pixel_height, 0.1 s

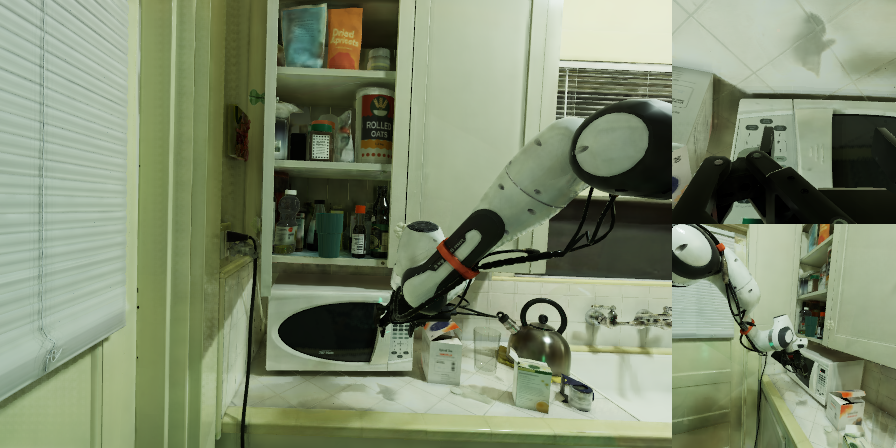R 178 331 881, -5 89 45, -99 0 -10, 74. Camera 511, 0 4 100, 100 -4 0

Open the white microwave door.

R388334159506502500499
